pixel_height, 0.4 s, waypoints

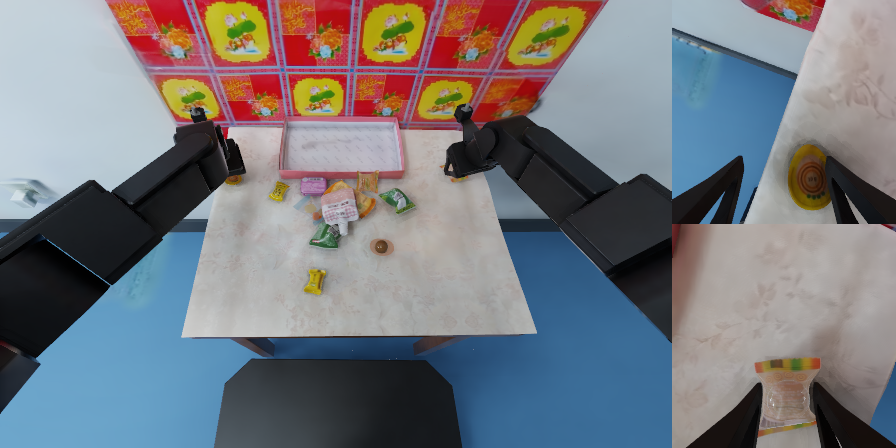R 285 532 452, -11 93 34, 95 0 30, 39. L -249 529 427, -17 93 34, 93 4 36, 63. Base. Camera 557, 1 87 49, 100 -2 0

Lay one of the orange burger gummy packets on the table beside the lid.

R454171019499500499461 L221175023499500500499 B500500500
